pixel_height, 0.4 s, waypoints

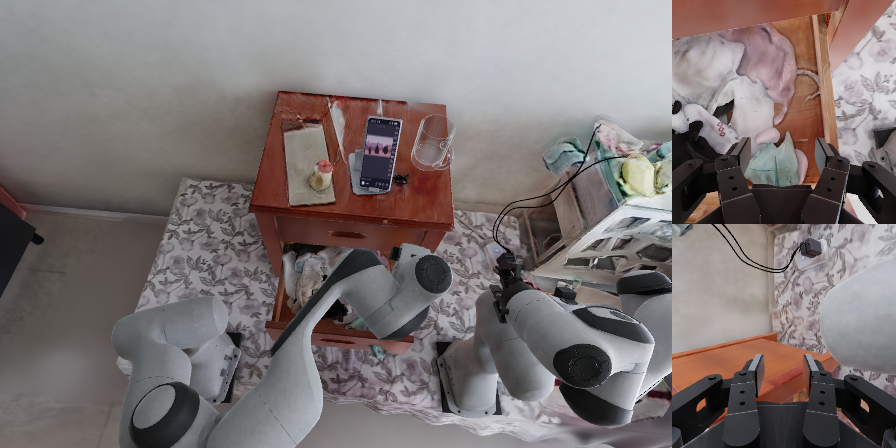R 384 795 292, 7 75 66, -7 67 -74, 35. L 158 918 302, -7 97 21, 97 11 -21, 58. Camera 1133, 2 88 48, 100 -2 0

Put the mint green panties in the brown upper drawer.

R498280338500500500501 L381309246488498501516
